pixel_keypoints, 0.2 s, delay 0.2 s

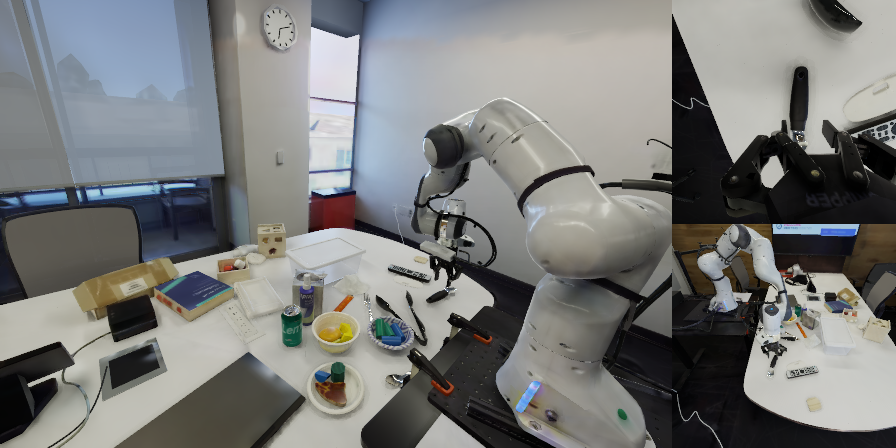R 437 235 1112, -2 95 32, -56 -28 78, 54. Camera 657, 4 -94 -34

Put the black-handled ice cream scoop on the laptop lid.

R612547497616593495599579504
